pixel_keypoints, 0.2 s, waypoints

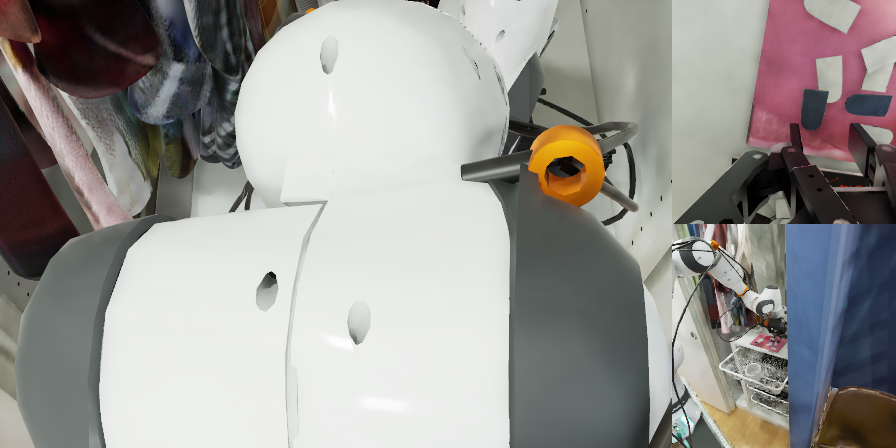R 125 -68 954, 1 33 94, -99 16 -5, 40. Camera 869, -2 -44 -90

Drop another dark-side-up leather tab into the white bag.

R636335509645405507598413509
